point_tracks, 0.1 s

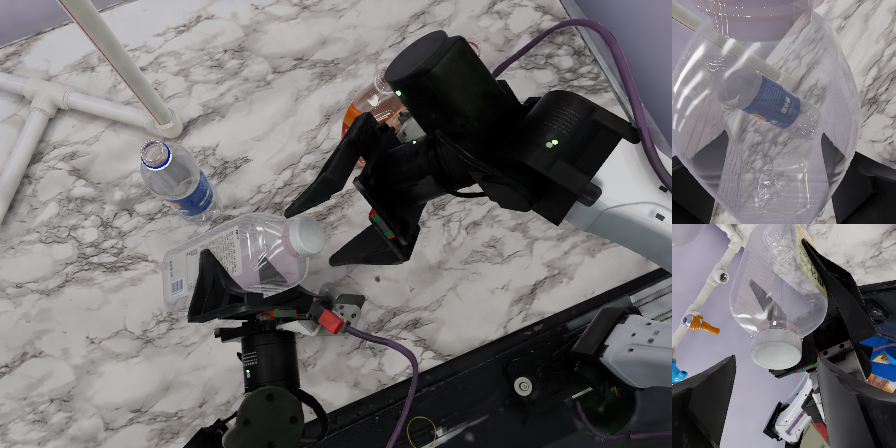R -15 5 546, -73 28 63, 60 71 38, 65. L -108 44 626, -13 -95 29, 68 13 72, 77. Camera 777, 0 -24 -97
0: (420.5, 190.9, 0.471)
1: (294.0, 197.9, 0.530)
2: (345.9, 258.3, 0.562)
10: (249.3, 370.8, 0.591)
11: (273.2, 265.9, 0.661)
12: (204.7, 258.8, 0.591)

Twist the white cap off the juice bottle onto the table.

0: (414.2, 189.5, 0.478)
1: (290.7, 198.6, 0.538)
2: (341.9, 258.7, 0.568)
10: (249.9, 370.2, 0.591)
11: (260.9, 264.0, 0.647)
12: (221.5, 259.8, 0.607)
